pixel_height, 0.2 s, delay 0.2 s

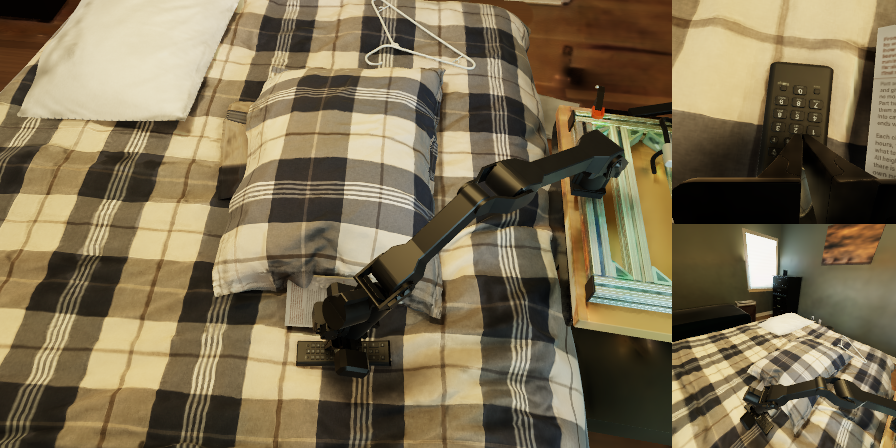R -12 1029 464, -49 87 -10, -10 6 99, 1. Camera 1084, 0 80 60, 100 0 0

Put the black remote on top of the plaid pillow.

R338343074500504496547
